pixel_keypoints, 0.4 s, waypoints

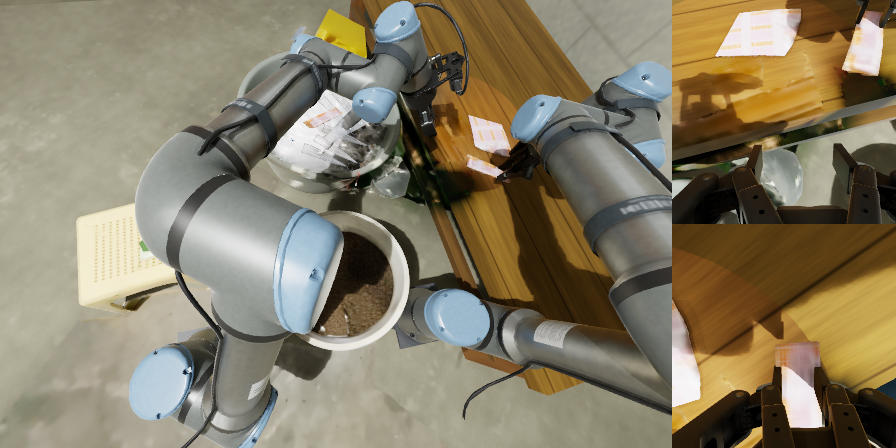R 478 -147 702, -16 30 94, -33 88 -34, 29. L 269 -281 688, 53 26 80, 1 95 -32, 62. Camera 972, 8 -33 -94

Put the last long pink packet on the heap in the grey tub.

R680337541645376525645385540 L609325533617388524615350528
